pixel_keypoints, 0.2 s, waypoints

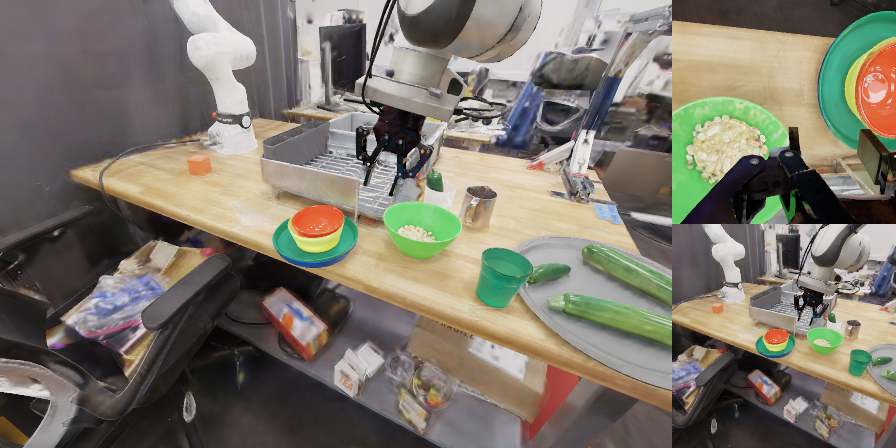R 83 -72 550, -22 85 48, -89 -38 26, 47. Camera 390, 1 -84 -54

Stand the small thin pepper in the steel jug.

R593335436589449445552427464
